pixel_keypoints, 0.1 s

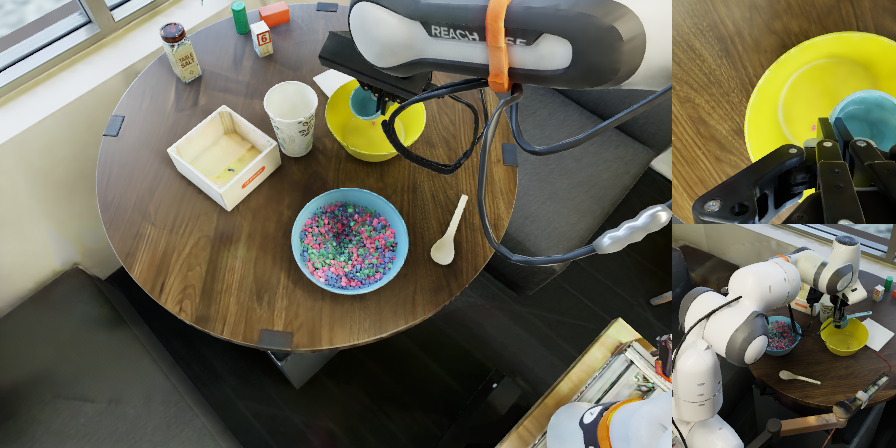R 75 -189 709, 0 43 90, -89 -42 20, 5. Camera 666, 0 -46 -89

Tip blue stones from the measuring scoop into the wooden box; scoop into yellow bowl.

R553272559549355551539347548
